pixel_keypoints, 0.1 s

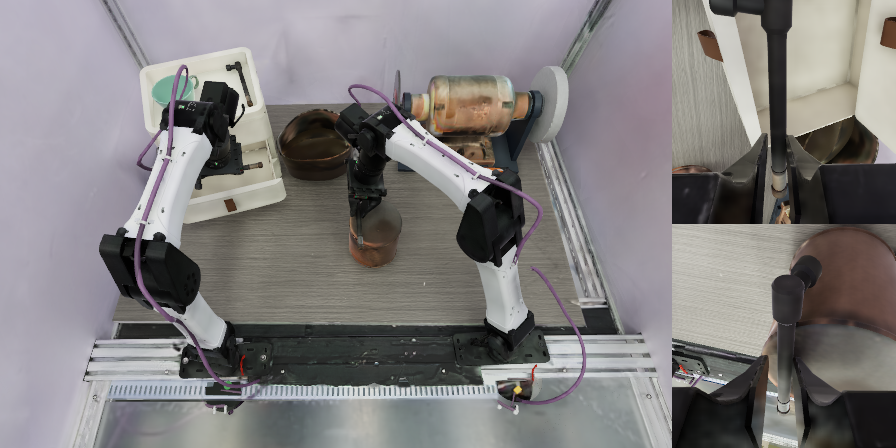R 49 -31 890, -18 47 86, 98 6 18, 19. L -223 -122 861, -25 17 95, -16 -98 14, 11. Camera 909, -4 -49 -87

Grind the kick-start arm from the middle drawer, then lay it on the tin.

R540424473517471475532472475 L412393491417402495417415499
